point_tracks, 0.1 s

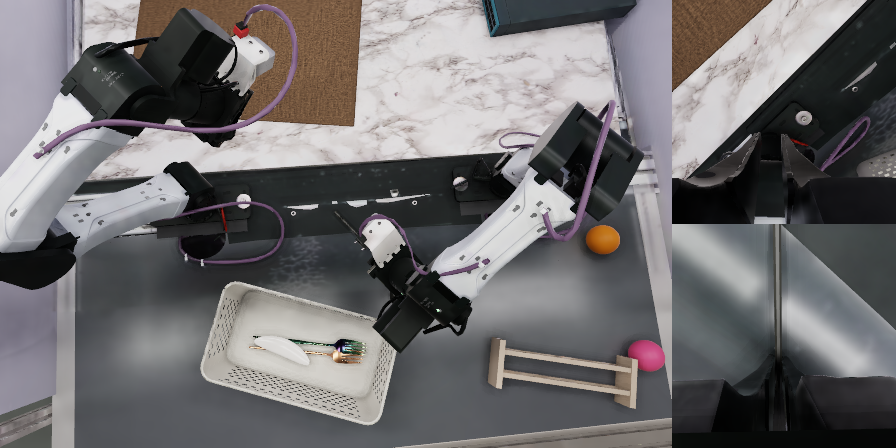R 106 85 827, -34 -25 90, 71 -70 8, 5. L -175 -156 692, 29 -15 95, 75 65 -12, 18. Camera 849, 0 -14 -99
0: (424.4, 293.0, 0.719)
1: (386.7, 273.1, 0.827)
2: (395.8, 263.7, 0.828)
10: (180.2, 121.3, 0.579)
11: (235.8, 134.3, 0.690)
12: (218.5, 119.5, 0.695)

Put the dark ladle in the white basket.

0: (431.3, 294.6, 0.657)
1: (391.1, 272.2, 0.766)
2: (399.0, 264.2, 0.767)
10: (180.2, 121.3, 0.579)
11: (235.6, 134.1, 0.690)
12: (218.8, 119.6, 0.694)
